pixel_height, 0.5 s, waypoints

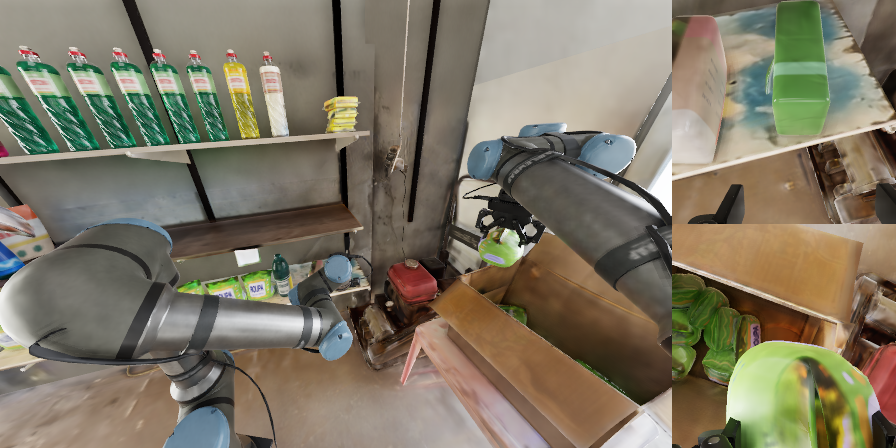R 469 335 478, -1 100 0, -65 -1 76, 75. L -13 581 604, 2 79 62, 100 0 -2, 87. Camera 761, -3 43 90, 100 7 0

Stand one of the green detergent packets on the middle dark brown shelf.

R496234468500538499461 L342286179500500500501
